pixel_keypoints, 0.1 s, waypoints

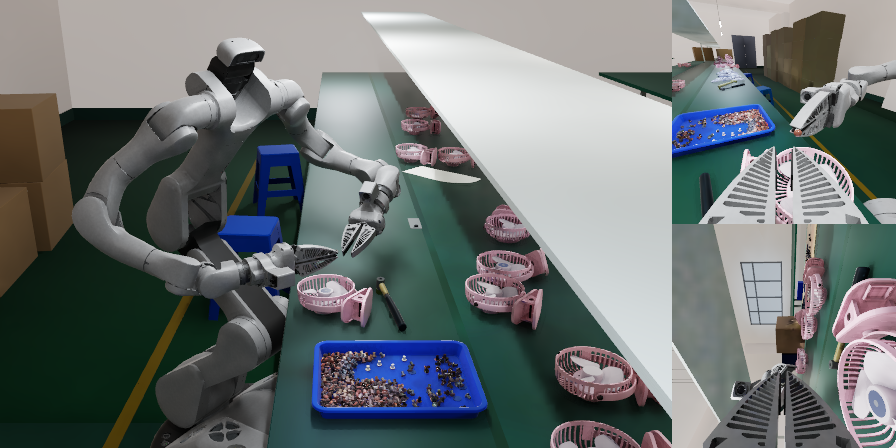R -11 80 1756, 88 -17 44, 0 94 35, 5. L 36 73 1802, -37 61 -70, -92 -14 37, 19. Base. Camera 847, 0 -94 -34

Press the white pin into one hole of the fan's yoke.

R454559501496541502496550500 L529499499507538500522541498 B500500499
